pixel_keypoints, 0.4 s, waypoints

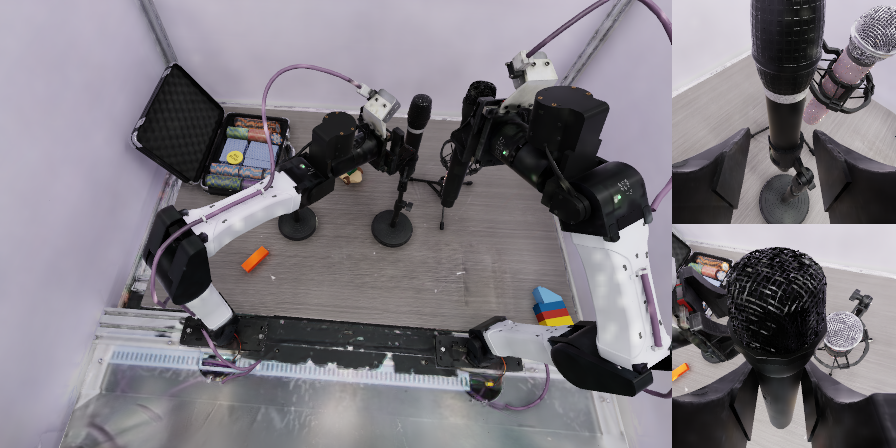R 222 -154 619, -27 -62 73, 96 -14 23, 34. L 136 -172 766, 81 -45 37, 59 65 -49, 56. Camera 912, 1 -47 -88

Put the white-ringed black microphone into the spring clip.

R674419500625366507635364494 L534399514589379513567353508
